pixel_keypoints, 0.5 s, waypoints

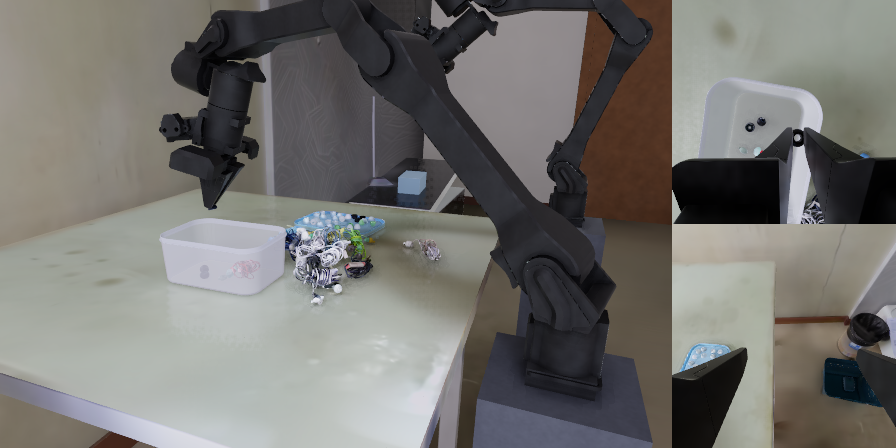R 162 -318 1098, -69 53 50, 43 -25 87, 86. L -190 -37 749, -26 90 34, 19 -30 93, 8. Camera 280, 0 -96 -28

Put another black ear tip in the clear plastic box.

L371343449362462449355468453
